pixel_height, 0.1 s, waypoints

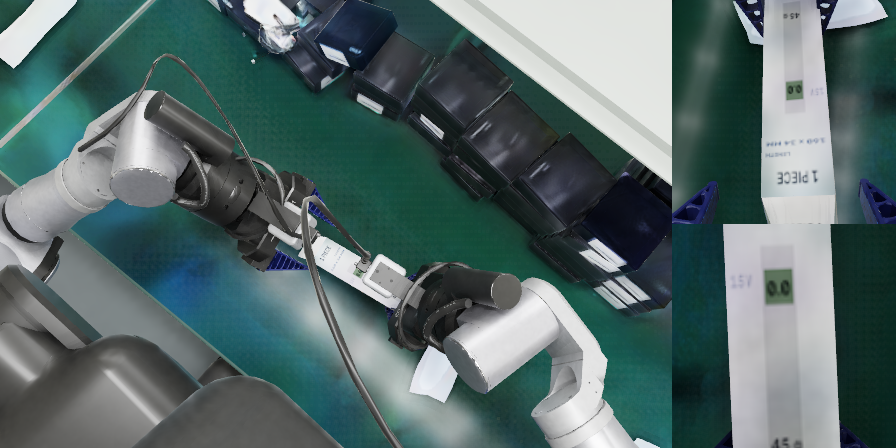R 88 883 75, -37 90 23, 52 0 85, 42. L -27 829 142, 66 69 -29, -51 13 -85, 69. Camera 1026, 0 98 20, 100 0 0

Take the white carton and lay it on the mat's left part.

R396296142500501500486 L334257161499500501499
